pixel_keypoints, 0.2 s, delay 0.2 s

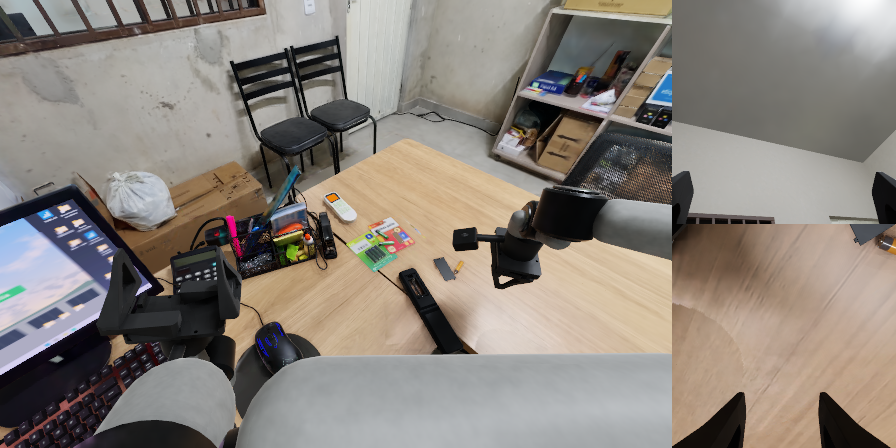R 335 109 555, 8 71 70, 34 -68 65, 36. L -175 38 289, 16 -85 -50, 96 1 28, 89. Base. Camera 602, -2 -70 -72

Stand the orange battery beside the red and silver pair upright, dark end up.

R687521500663596500662563500 L351662499392551500277555499 B520503499
